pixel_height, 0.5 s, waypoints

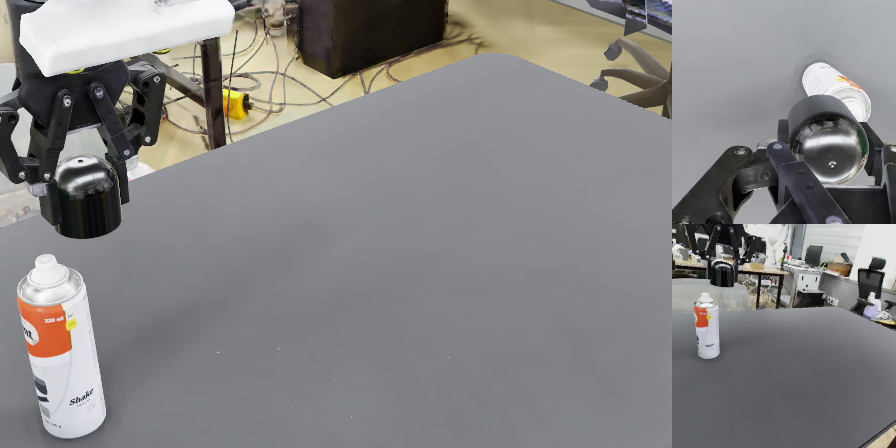R -191 402 661, -2 100 -4, -79 -4 -62, 52. Camera 610, 0 54 84, 100 0 0

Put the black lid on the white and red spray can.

R049216205504503497460
